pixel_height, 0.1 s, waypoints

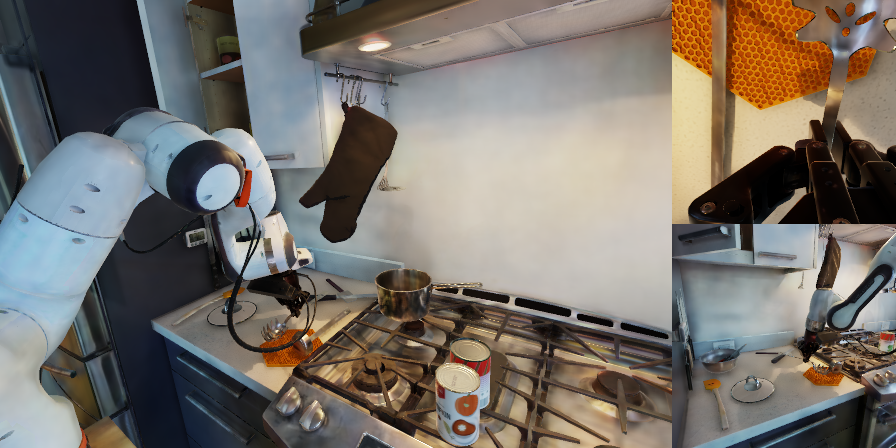R -171 509 927, 8 97 22, -90 -2 44, 11. Camera 573, -2 25 97, 100 9 0

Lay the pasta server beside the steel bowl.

R292300093496499499489
